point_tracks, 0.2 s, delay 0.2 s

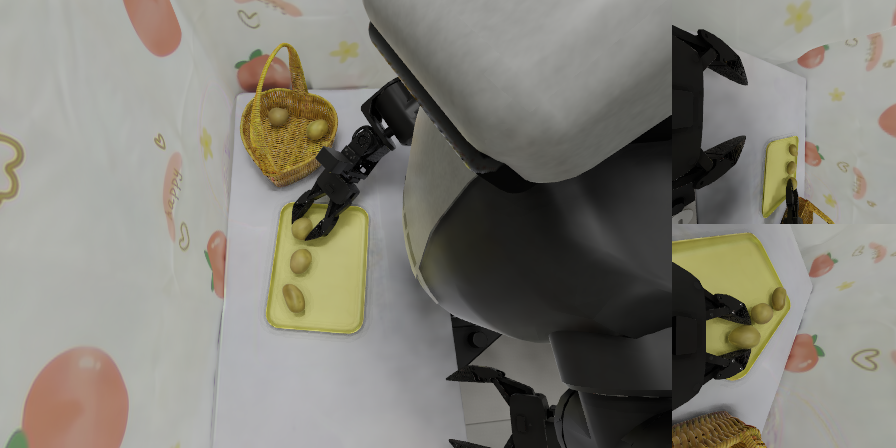R -81 14 815, -62 71 33, -64 -71 31, 46. L 193 329 619, -81 15 57, 4 -95 31, 92. Camera 808, 0 -32 -95
0: (333.2, 192.5, 0.776)
1: (310.1, 240.3, 0.805)
2: (293.1, 220.3, 0.826)
10: (518.4, 419.7, 0.551)
11: (442.3, 374.2, 0.636)
12: (445.7, 444.5, 0.601)

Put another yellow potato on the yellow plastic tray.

0: (332.8, 193.0, 0.775)
1: (311.5, 242.7, 0.803)
2: (291.2, 218.9, 0.827)
10: (518.4, 419.8, 0.551)
11: (442.2, 374.3, 0.636)
12: (445.7, 444.5, 0.601)
